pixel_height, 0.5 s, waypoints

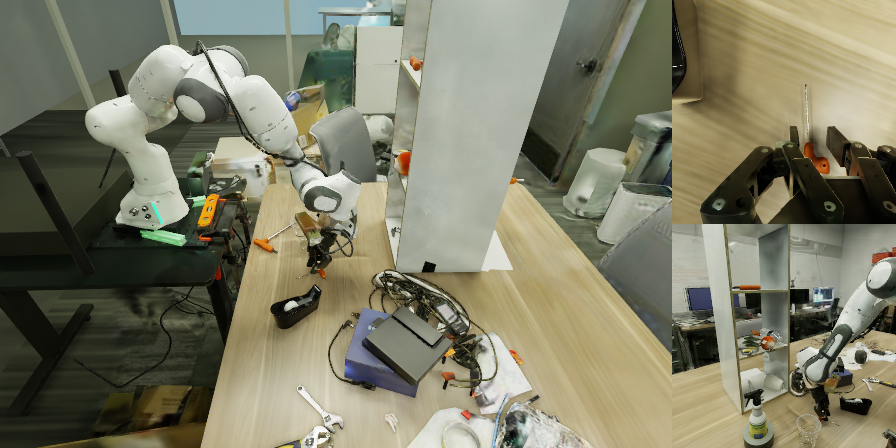R -79 842 895, -36 92 -16, -41 0 91, 30. Camera 872, 0 59 80, 100 0 0

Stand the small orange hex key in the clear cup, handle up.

R314269020500502498501
